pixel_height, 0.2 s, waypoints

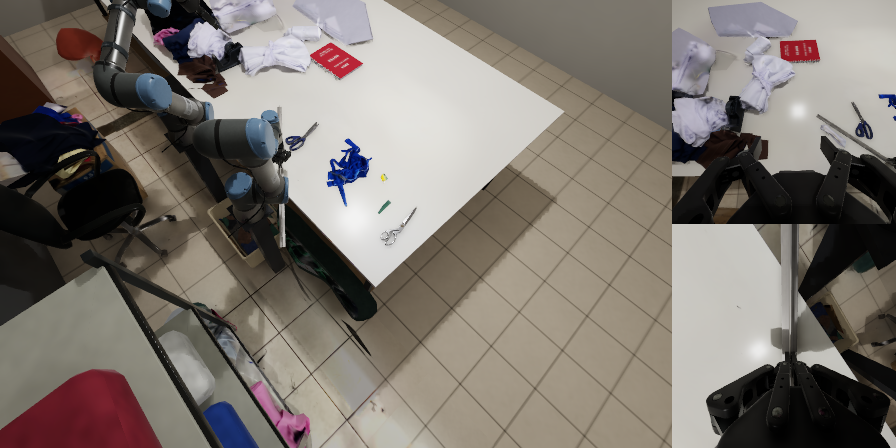R -262 1270 968, 1 100 -6, -99 0 -10, 4. L -554 864 1459, 36 88 32, 67 0 -74, 88. Camera 1300, 2 89 45, 100 -2 0

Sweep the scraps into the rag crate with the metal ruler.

R280166028499494500497
